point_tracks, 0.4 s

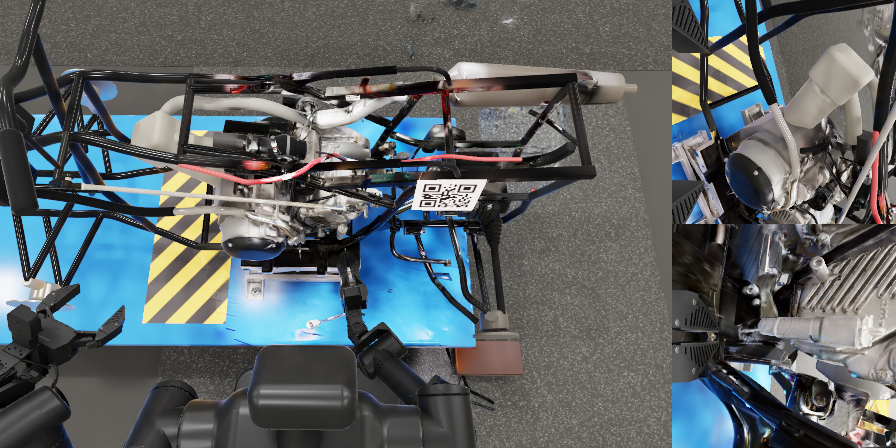R 33 102 1449, -15 -78 61, 99 -16 4, 9. L -497 151 1013, 32 -50 80, 91 39 -12, 108. Camera 1626, 0 -33 -94
0: (353.0, 290.3, 1.376)
1: (341.9, 257.6, 1.449)
2: (351.1, 256.1, 1.450)
10: (63.5, 331.8, 0.916)
11: (132.4, 305.8, 1.005)
12: (81.9, 281.9, 1.020)

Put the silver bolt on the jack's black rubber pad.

0: (352.6, 289.9, 1.397)
1: (343.3, 257.6, 1.470)
2: (349.6, 256.7, 1.471)
